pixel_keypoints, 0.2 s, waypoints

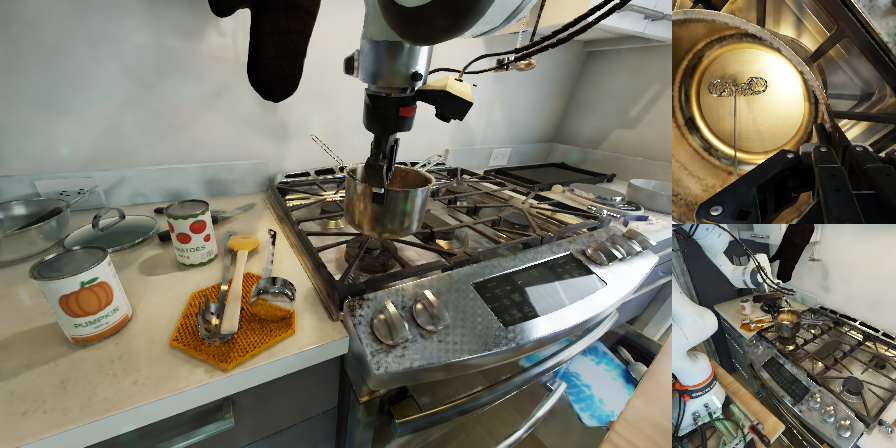R 73 -48 455, 0 81 59, -36 55 -75, 7. Camera 324, 4 -89 -46

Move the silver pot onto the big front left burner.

R542355504538458496535467508
